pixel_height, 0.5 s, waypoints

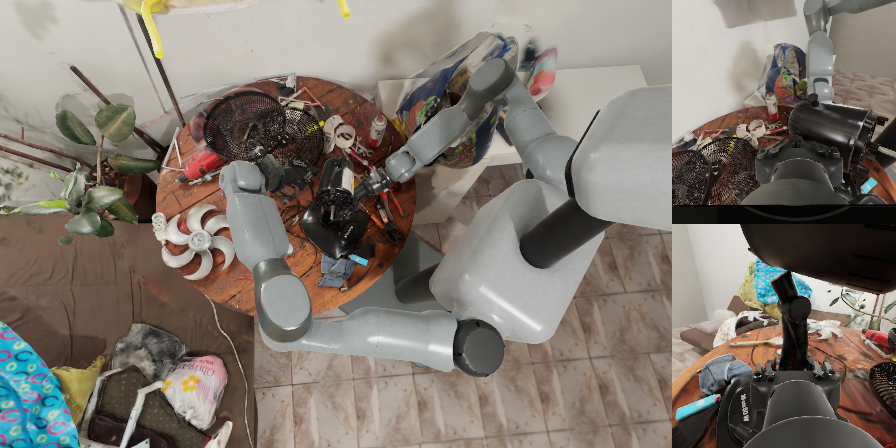R -29 1072 338, -81 37 -45, -52 -10 85, 57. L -44 884 422, 64 63 44, 57 0 -82, 0. Camera 1190, 0 96 27, 100 0 0

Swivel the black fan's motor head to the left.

R328214119500499499523 L315176300503492498500
